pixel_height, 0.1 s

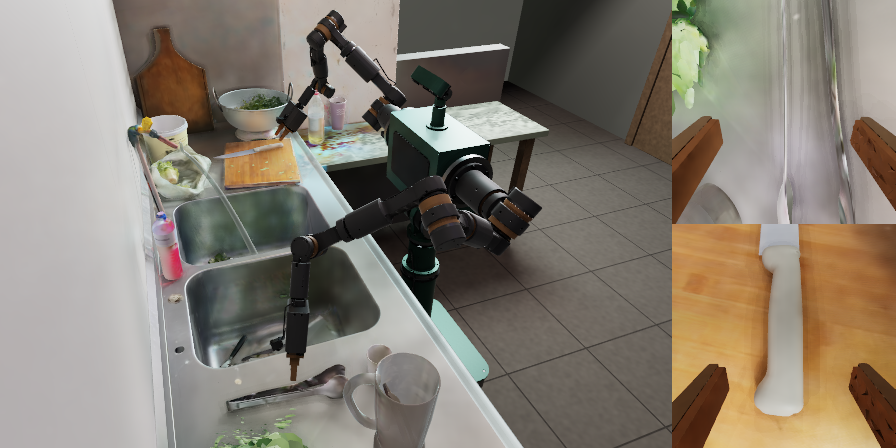R -247 905 2003, -59 76 -25, -40 0 92, 51. L -96 908 742, -7 85 -52, -8 52 85, 55. Camera 1271, 0 57 83, 100 0 0

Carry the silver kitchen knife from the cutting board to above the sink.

R279136362501500500501 L294370363500500500501
